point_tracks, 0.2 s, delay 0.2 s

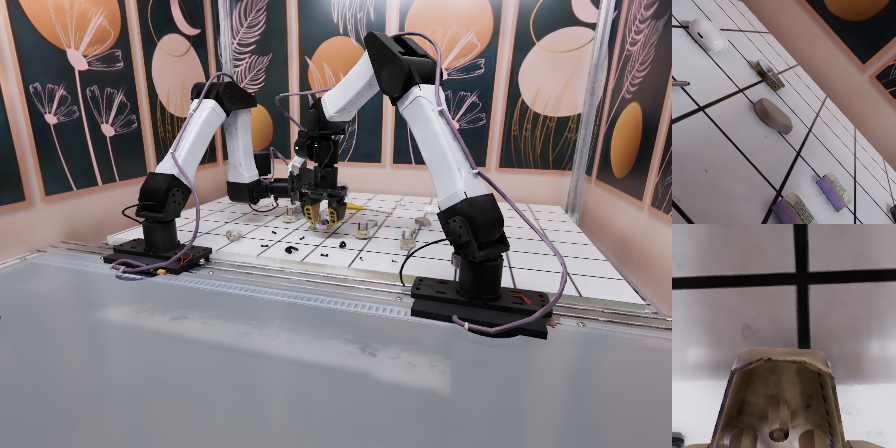R -30 -2 931, -4 96 29, 93 14 -33, 36. L -39 -98 1094, 100 1 -2, -1 -49 -87, 65. Camera 295, 0 -96 -28
0: (325.3, 172.8, 0.896)
1: (312.5, 221.7, 0.940)
2: (334.6, 225.0, 0.922)
10: (278.9, 188.3, 1.096)
11: (321.4, 179.9, 1.057)
12: (322.5, 197.2, 1.131)

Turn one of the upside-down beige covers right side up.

0: (325.0, 179.4, 0.901)
1: (321.5, 229.1, 0.938)
2: (329.3, 230.0, 0.931)
10: (278.9, 188.3, 1.096)
11: (321.4, 179.9, 1.057)
12: (322.5, 197.1, 1.131)
